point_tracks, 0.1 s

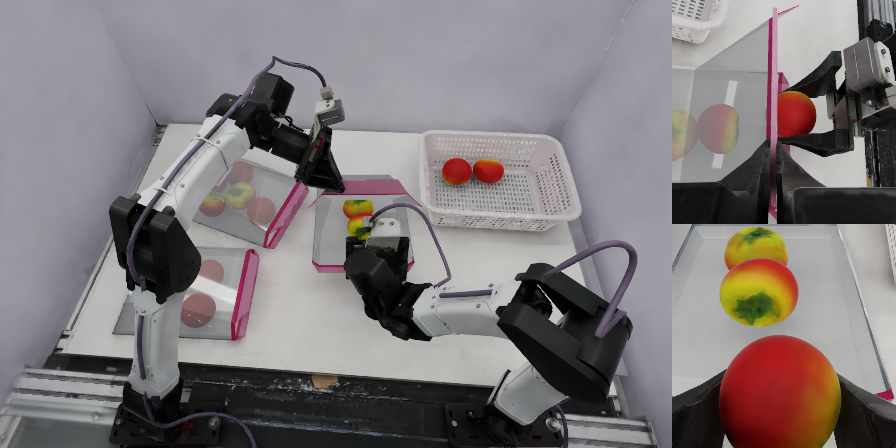R 80 61 864, 2 -57 82, 100 -1 -3, 66. L 9 -75 779, 91 35 23, -2 58 -81, 3. Camera 838, -3 -57 -82
0: (377.8, 293.3, 0.765)
1: (353.7, 253.2, 0.865)
2: (394.7, 252.8, 0.863)
10: (281.2, 159.7, 0.751)
11: (340.4, 187.4, 0.769)
12: (340.6, 181.2, 0.788)

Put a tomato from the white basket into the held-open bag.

0: (378.7, 279.7, 0.805)
1: (362.9, 236.6, 0.894)
2: (388.4, 236.4, 0.892)
10: (281.1, 159.7, 0.751)
11: (340.4, 187.0, 0.771)
12: (340.5, 181.6, 0.787)
